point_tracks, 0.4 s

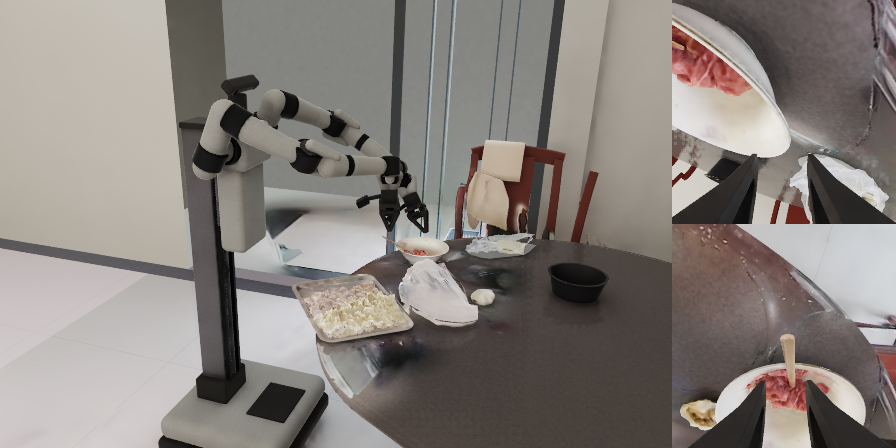R 179 10 1997, 3 94 33, 5 -33 94, 25. L 313 20 2097, 38 91 -14, 30 2 95, 31. Camera 820, 0 -94 -34
0: (389.3, 192.6, 1.958)
1: (389.6, 229.2, 1.976)
2: (389.2, 224.8, 2.018)
10: (411.2, 198.9, 2.113)
11: (426.0, 229.8, 2.121)
12: (423.8, 229.6, 2.072)

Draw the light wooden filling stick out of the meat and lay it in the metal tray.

0: (389.5, 194.7, 1.962)
1: (389.6, 231.3, 1.981)
2: (389.1, 226.4, 2.025)
10: (411.7, 198.7, 2.111)
11: (426.1, 229.8, 2.120)
12: (424.0, 229.8, 2.071)
